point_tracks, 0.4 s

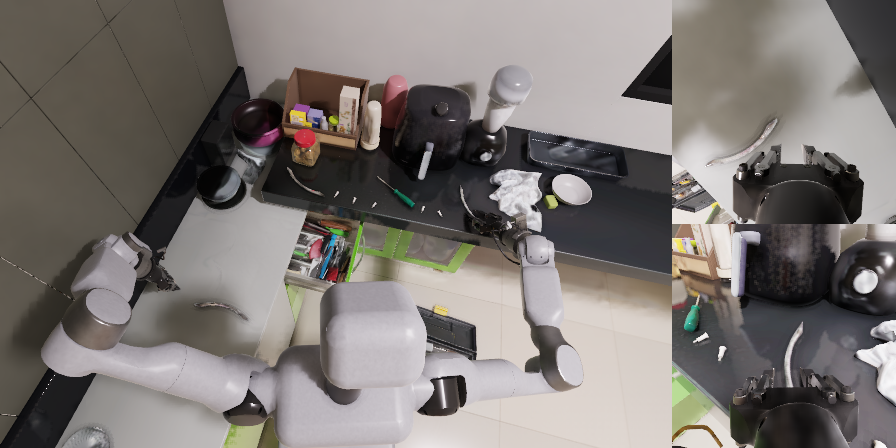R 502 -40 1374, -37 -41 83, 91 -34 24, 36. L -515 198 1189, 12 42 90, -65 -65 38, 27. Camera 1268, 2 -52 -85
0: (494.5, 226.6, 1.274)
1: (464.7, 215.8, 1.367)
2: (477.0, 210.8, 1.381)
10: (155.3, 274.6, 1.081)
11: (172.5, 280.3, 1.198)
12: (179.6, 290.8, 1.180)

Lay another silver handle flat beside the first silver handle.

0: (494.6, 226.6, 1.275)
1: (468.9, 214.1, 1.373)
2: (473.3, 212.3, 1.377)
10: (155.3, 274.7, 1.081)
11: (172.4, 280.1, 1.199)
12: (179.7, 291.0, 1.180)
